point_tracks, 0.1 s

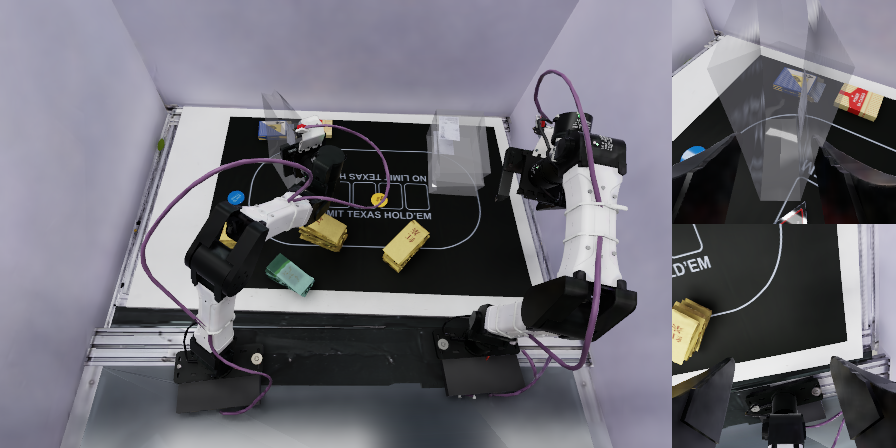R 406 -54 815, 7 9 99, 97 22 -8, 86. L -107 -191 944, -49 -72 49, 87 -40 28, 62. Camera 933, 2 -48 -88
0: (547.1, 189.8, 0.696)
1: (495.6, 194.6, 0.820)
2: (544.3, 204.8, 0.811)
10: (315.8, 180.7, 0.885)
11: (308.4, 144.0, 0.955)
12: (279.5, 154.9, 0.932)

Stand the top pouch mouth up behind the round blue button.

0: (547.9, 189.7, 0.696)
1: (496.6, 194.5, 0.820)
2: (545.5, 204.9, 0.810)
10: (296.8, 168.7, 0.899)
11: (277.6, 136.7, 0.960)
12: (257.2, 149.2, 0.937)
